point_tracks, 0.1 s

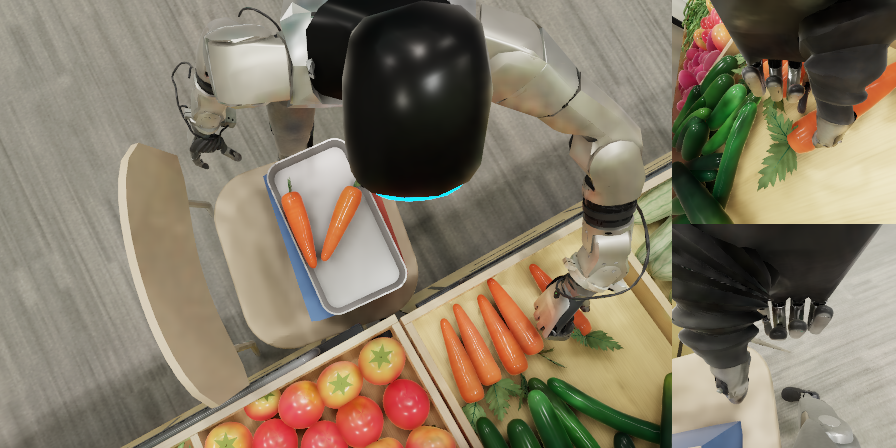R -230 -138 1037, 57 33 75, 82 -16 -56, 72, tips -17 -65 142, -16 -158 135, 5 -90 98, 16 -93 90, 31 -98 80. L 403 160 863, 69 43 58, -71 57 42, 43, tips -18 79 138, -17 136 134, -3 95 93, 11 100 86, 25 101 78. Camera 1159, 0 -11 -99
0: (176.5, 129.4, 0.947)
1: (208.7, 161.9, 1.063)
2: (239.8, 151.6, 1.012)
3: (-0.017, -0.065, 0.142)
4: (-0.016, -0.158, 0.135)
5: (0.005, -0.090, 0.098)
6: (0.016, -0.093, 0.090)
7: (0.031, -0.098, 0.080)
10: (539.9, 293.0, 0.793)
11: (555.6, 326.9, 0.876)
12: (589.1, 308.8, 0.849)
13: (-0.018, 0.079, 0.138)
14: (-0.017, 0.136, 0.134)
15: (-0.003, 0.095, 0.093)
16: (0.011, 0.100, 0.086)
17: (0.025, 0.101, 0.078)

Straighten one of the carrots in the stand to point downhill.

0: (176.3, 129.3, 0.947)
1: (208.6, 161.9, 1.063)
2: (239.7, 151.6, 1.012)
10: (547.2, 296.0, 0.766)
11: (562.6, 332.8, 0.848)
12: (598.9, 312.4, 0.821)
14: (-0.017, 0.135, 0.134)
